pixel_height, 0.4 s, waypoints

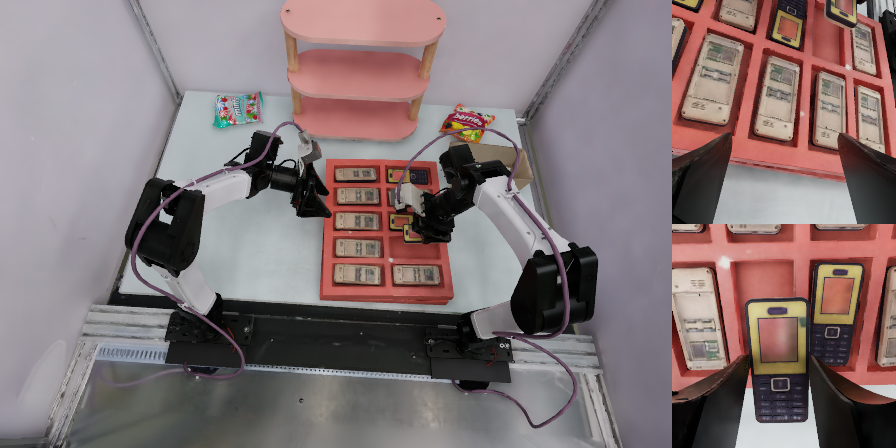R 224 819 425, -47 88 3, 4 -2 100, 49. L -13 813 503, 95 31 -3, 9 -38 -92, 86. Camera 946, 1 88 47, 100 -2 0

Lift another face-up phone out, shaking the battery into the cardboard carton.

R448211148508495470456 L314196168455489489501
